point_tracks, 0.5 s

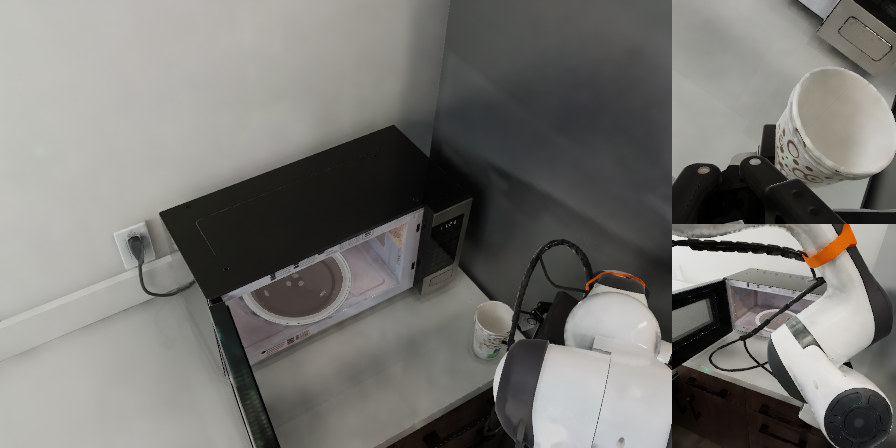R 366 216 1310, -52 -4 85, 50 -83 26, 69. Camera 1253, 0 -70 -71
0: (561.6, 340.6, 1.208)
1: (504.4, 348.0, 1.299)
2: (522.6, 310.3, 1.322)

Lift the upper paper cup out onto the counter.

0: (556.7, 315.0, 1.200)
1: (513.2, 339.2, 1.292)
2: (515.7, 305.8, 1.317)
